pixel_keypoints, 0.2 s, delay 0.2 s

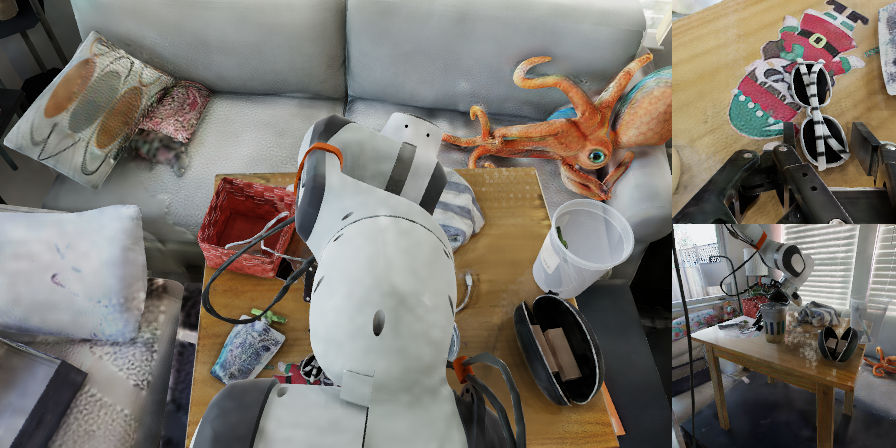R -12 168 828, -36 90 26, -87 -43 26, 46. Camera 800, 1 -54 -84

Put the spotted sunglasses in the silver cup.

R524555504501663509489652496
